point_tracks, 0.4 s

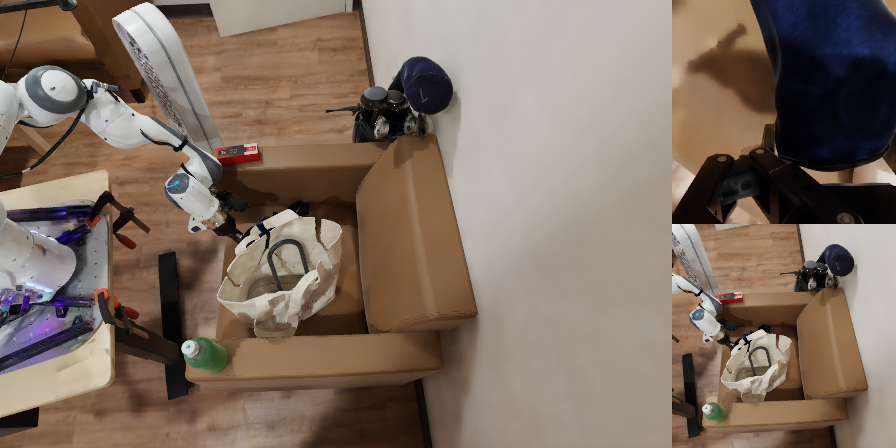R -308 73 1301, 38 54 75, 72 33 -60, 74. Camera 1054, 0 -45 -89
0: (225.6, 226.5, 1.210)
1: (238.6, 240.2, 1.329)
2: (254.6, 250.3, 1.272)

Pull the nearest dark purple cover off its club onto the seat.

0: (224.6, 229.0, 1.210)
1: (240.1, 244.5, 1.318)
2: (249.8, 250.9, 1.284)
